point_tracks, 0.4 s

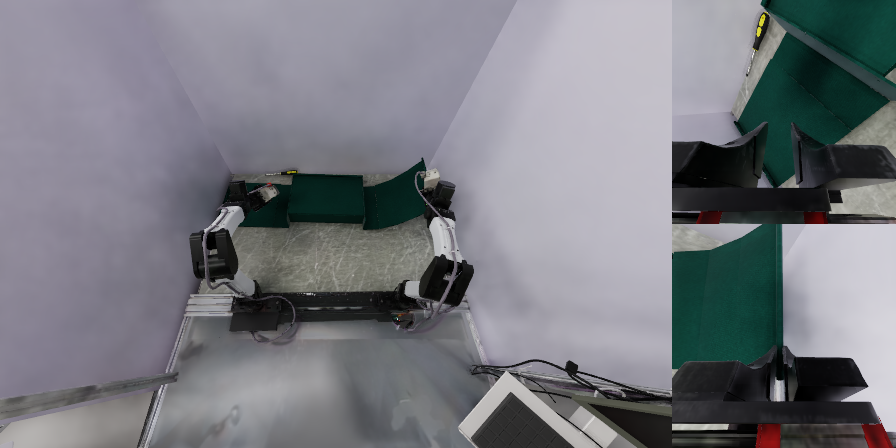R 421 -113 925, 27 -49 83, 88 -22 -41, 9. L -353 -121 1006, 27 -35 90, 53 83 17, 33. Camera 965, 3 -51 -86
0: (436.5, 210.0, 0.825)
1: (429.5, 198.9, 0.931)
2: (436.5, 197.1, 0.919)
10: (244.8, 205.3, 0.898)
11: (264.6, 203.1, 1.010)
12: (258.0, 193.5, 1.001)

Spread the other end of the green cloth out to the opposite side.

0: (436.8, 216.1, 0.869)
1: (430.6, 203.2, 0.970)
2: (435.2, 201.7, 0.961)
10: (252.8, 195.5, 0.912)
11: (272.5, 195.7, 1.023)
12: (267.4, 185.2, 1.014)
